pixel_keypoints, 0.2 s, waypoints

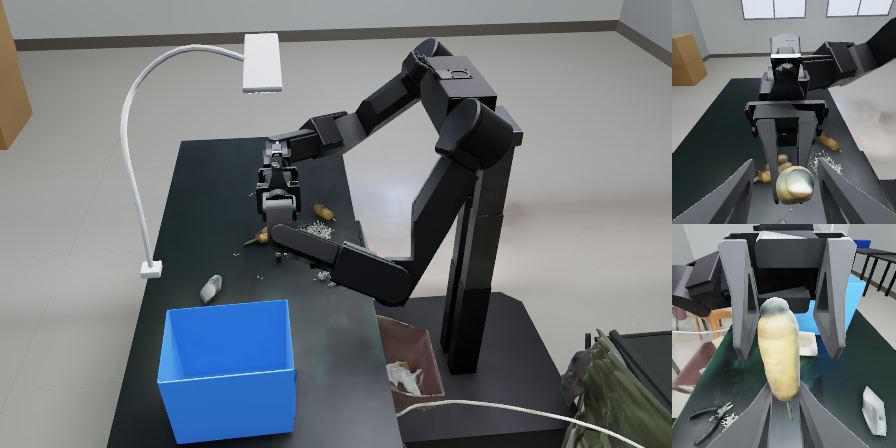R -142 -59 1582, 10 72 -68, -99 6 -9, 20. L -143 -89 1545, -10 -38 92, 99 -6 9, 49. Camera 1056, 0 -83 -56

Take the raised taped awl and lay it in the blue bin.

R442418500448465499440466501 L444473501459445501428448500
